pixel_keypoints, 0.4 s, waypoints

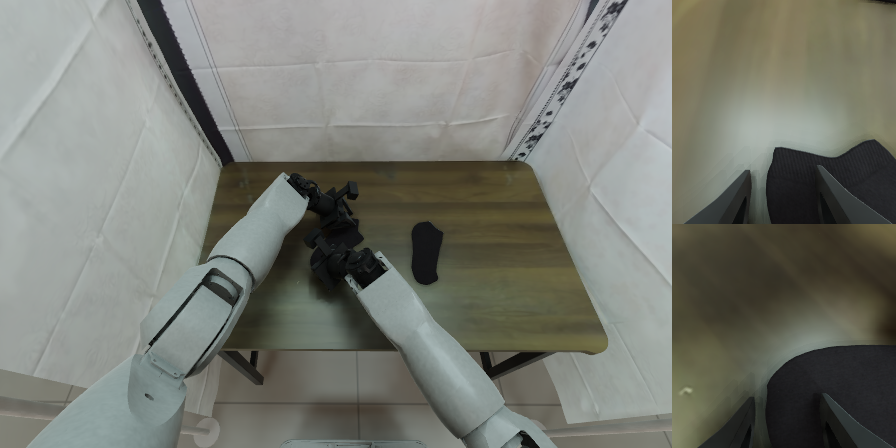R -43 105 866, -51 5 86, 64 -64 42, 40. L 40 -15 953, 71 34 62, 11 81 -57, 40. Base. Head 0 56. Camera 797, 0 -56 -83

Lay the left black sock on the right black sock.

R508568513475578509492551513 L483471510515505513513483508 B500500500
